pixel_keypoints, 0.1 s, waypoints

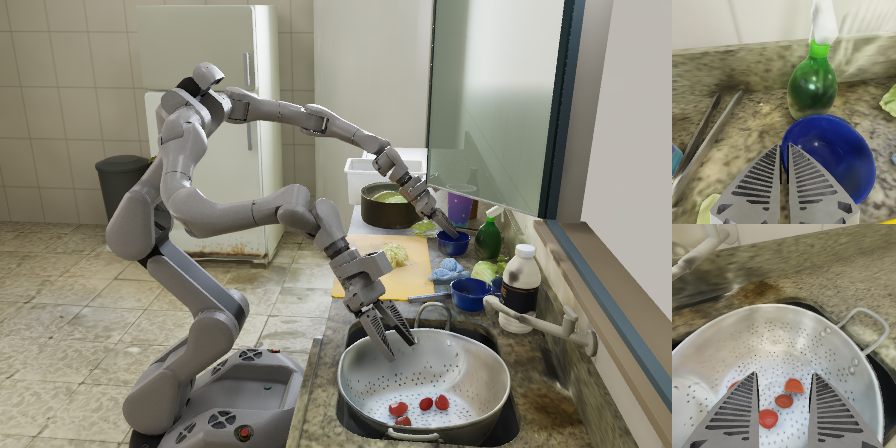R 139 268 1285, 53 84 -14, -61 27 -74, 69. L 401 33 1997, 68 73 6, -27 33 -90, 8. Camera 920, 0 -94 -34

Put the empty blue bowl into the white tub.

R534613500575670502551698498 L594466496618506499618503494
